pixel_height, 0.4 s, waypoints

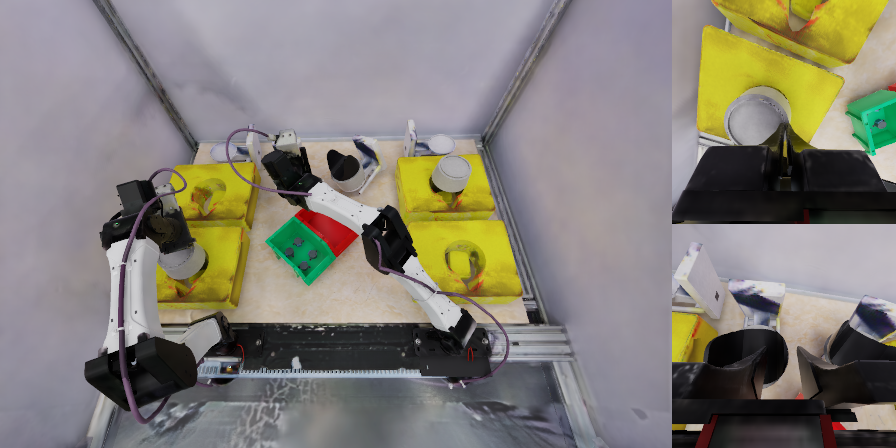R -142 709 619, -1 34 94, 99 -13 6, 45. L -410 677 335, -17 86 47, 94 0 35, 3. Camera 857, -3 87 49, 100 3 0

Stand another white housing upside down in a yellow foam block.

R299165147500500500455 L188243180500500500516
